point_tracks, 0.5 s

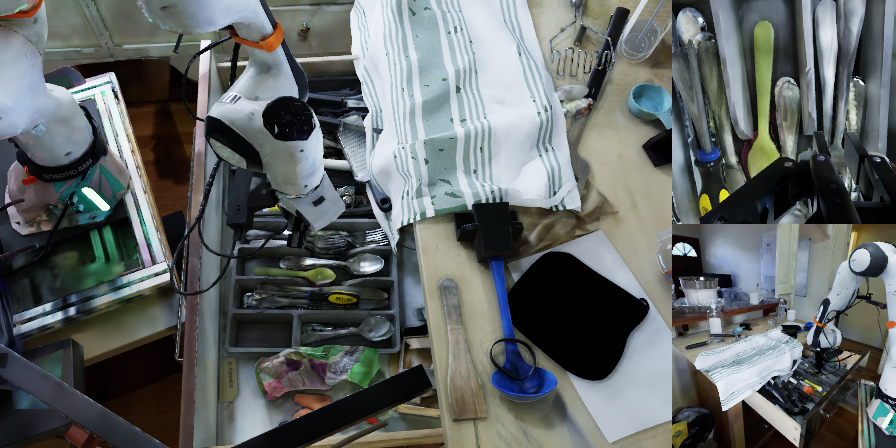R -64 18 1035, -1 46 89, 10 -88 46, 19. Camera 808, 0 -46 -89
0: (298.4, 201.6, 0.928)
1: (300.2, 243.1, 1.025)
2: (303.0, 224.2, 1.044)

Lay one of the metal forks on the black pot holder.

0: (293.8, 194.7, 0.930)
1: (296.4, 236.6, 1.028)
2: (299.8, 218.3, 1.045)
